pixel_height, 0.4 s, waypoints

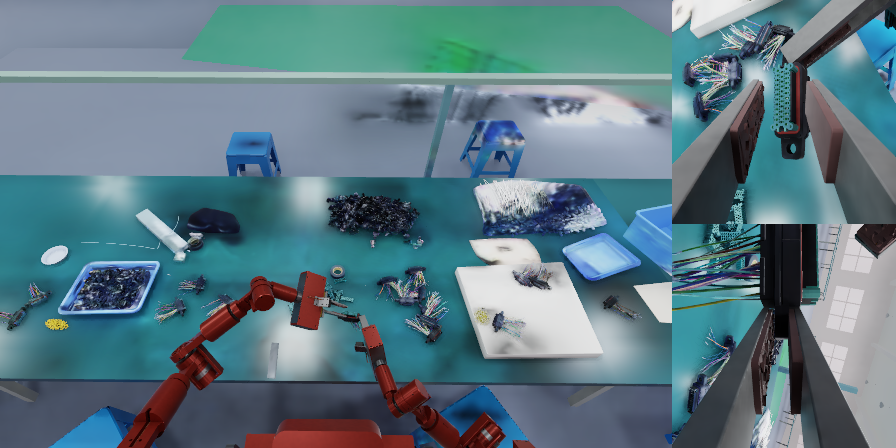R 91 1069 538, -22 27 94, -20 -95 23, 8. L 22 1033 553, 79 61 6, -15 29 -94, 23. Camera 1259, 0 74 67, 100 0 0

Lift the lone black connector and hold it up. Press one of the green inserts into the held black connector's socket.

R368319201471509516492 L341312218530495501501
